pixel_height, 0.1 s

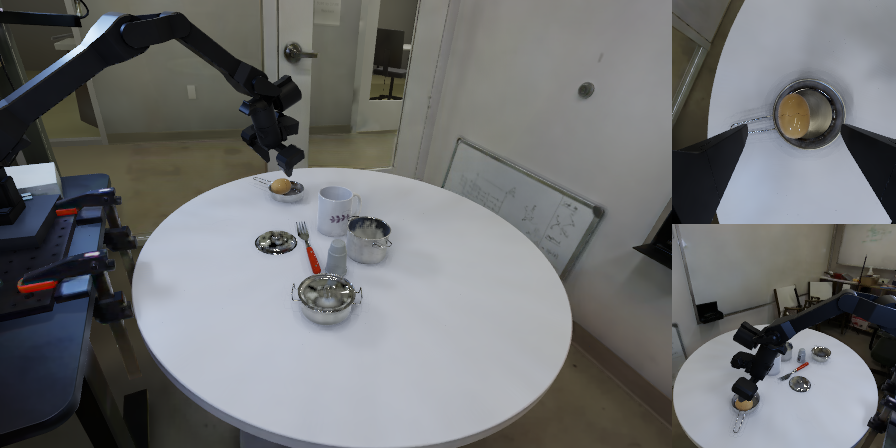R -131 373 908, 15 92 36, 73 14 -67, 86. Camera 465, 4 51 86, 100 -7 0

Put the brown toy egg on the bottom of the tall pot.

R277167086500498501500
